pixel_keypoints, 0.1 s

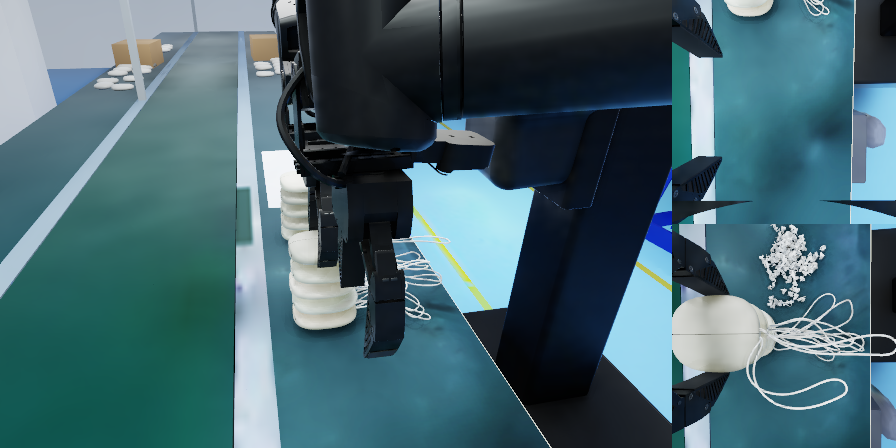R -21 44 704, -2 90 44, 18 44 -88, 88. L 28 109 472, -1 90 44, 17 44 -88, 108. Camera 492, 1 -88 -47

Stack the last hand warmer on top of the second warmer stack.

R487435503481516513494578488 L532502500542722505515607496
